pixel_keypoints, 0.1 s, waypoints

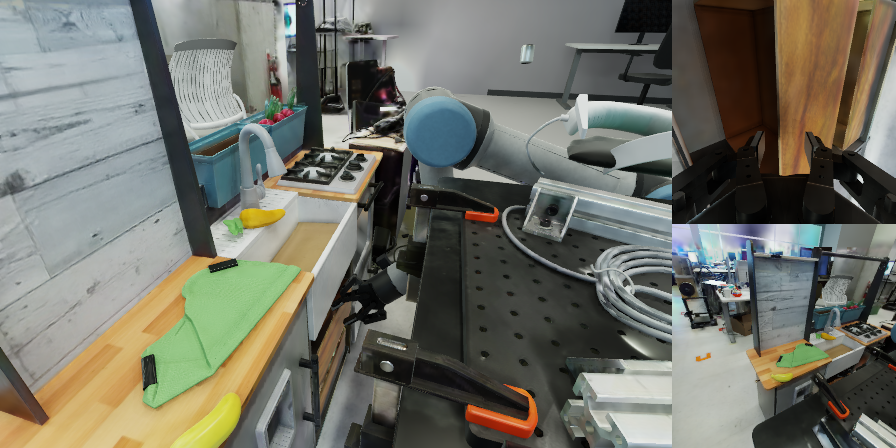R 19 219 888, -79 55 29, 61 77 19, 41. Camera 752, 0 -87 -49

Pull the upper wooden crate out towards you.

R545598502497619502514648503
